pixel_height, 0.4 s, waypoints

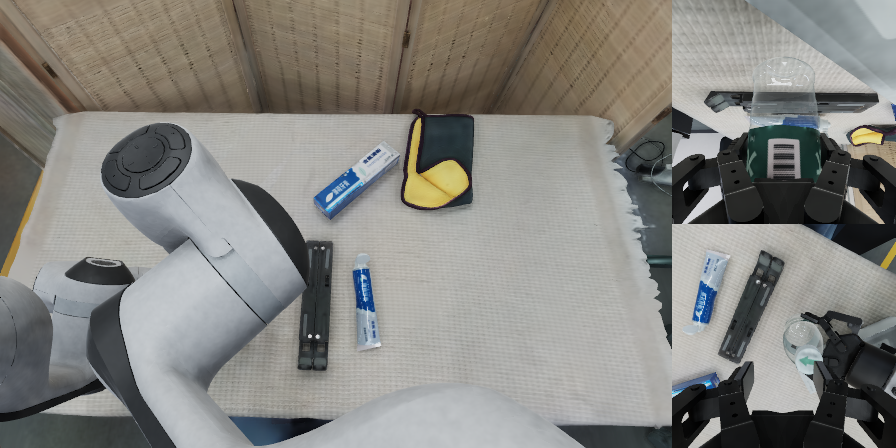R -142 578 170, 0 100 3, -91 1 -41, 53. L -175 768 165, 85 53 3, -3 -2 100, 57. Camera 864, -1 92 39, 100 1 0

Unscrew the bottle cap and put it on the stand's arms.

R232274288496501500500 L253304084498500500460
